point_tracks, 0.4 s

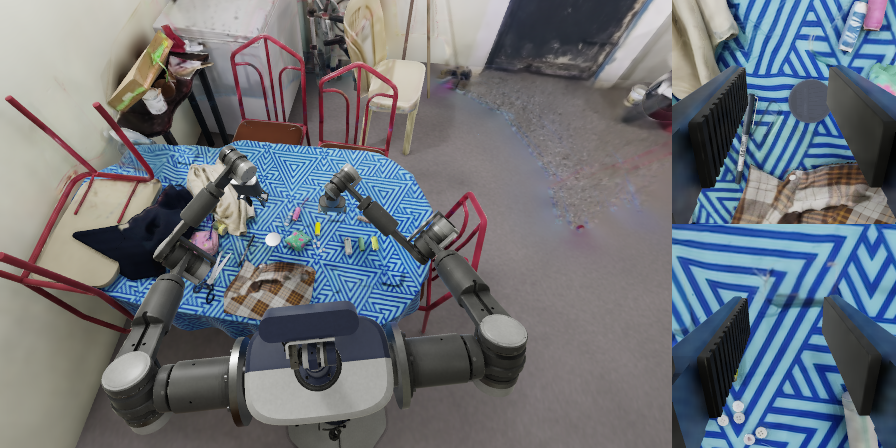R -14 -46 1418, -1 16 99, 100 5 0, 40. L -291 -75 1337, 4 36 93, 99 9 -8, 42. Camera 1322, -2 -48 -88
0: (332.3, 205.9, 1.300)
1: (324.7, 211.9, 1.418)
2: (339.9, 212.7, 1.418)
10: (248.6, 189.1, 1.225)
11: (265.5, 204.4, 1.334)
12: (249.0, 203.0, 1.339)

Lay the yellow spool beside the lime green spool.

0: (315.1, 214.3, 1.312)
1: (309.8, 221.9, 1.429)
2: (325.2, 222.0, 1.428)
10: (248.9, 189.5, 1.226)
11: (266.2, 204.8, 1.335)
12: (249.2, 203.5, 1.340)
